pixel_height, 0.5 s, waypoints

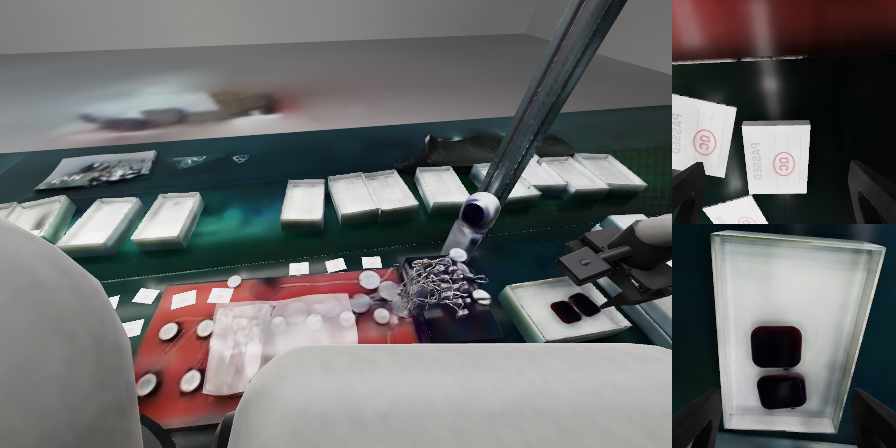R 431 389 227, 0 100 1, -22 -1 97, 66. L -426 496 92, 0 100 -1, 5 -1 -100, 73. Base. Camera 519, -1 72 70, 100 1 0

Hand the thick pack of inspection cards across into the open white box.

R588286130500499500502 L087393016500501500482
